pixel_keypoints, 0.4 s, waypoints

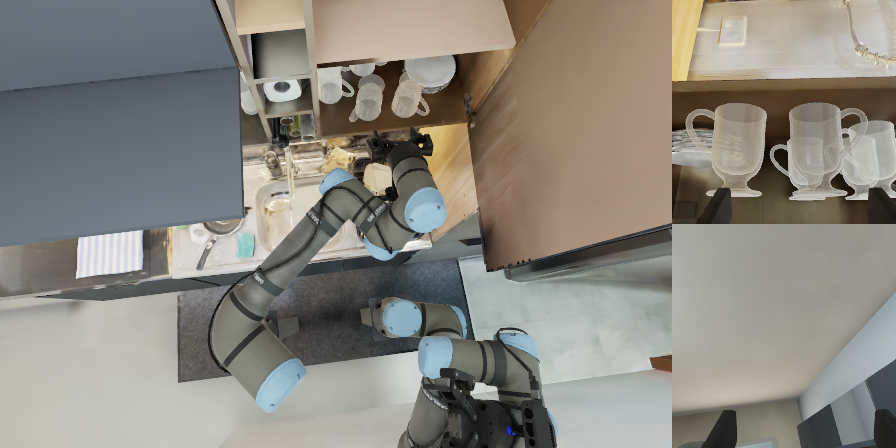R 126 273 468, -77 -34 -54, 10 -90 42, 88. L 142 -229 855, -9 -67 74, -99 10 -3, 87. Camera 1572, 0 -25 -97

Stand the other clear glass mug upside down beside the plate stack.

done
